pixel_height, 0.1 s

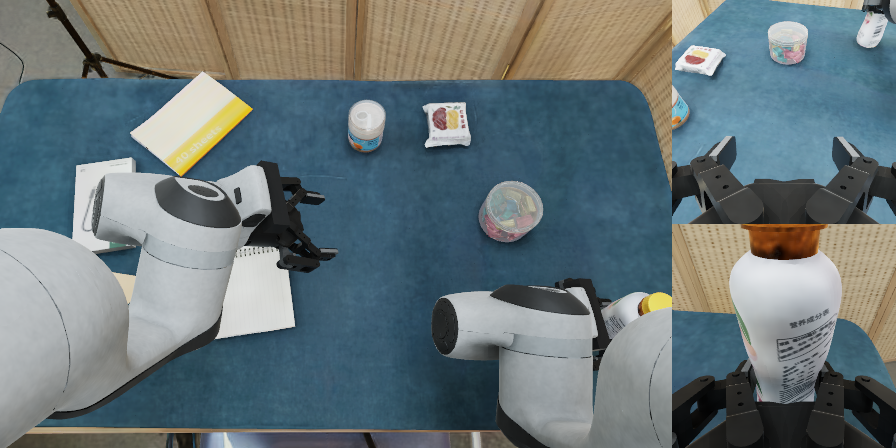R 422 724 122, 89 44 8, 9 0 -100, 46. L -21 674 266, 74 64 18, 23 0 -97, 85. Camera 824, -1 93 37, 100 1 0

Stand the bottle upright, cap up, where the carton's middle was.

R613320105501500497484 L325226150500500500499
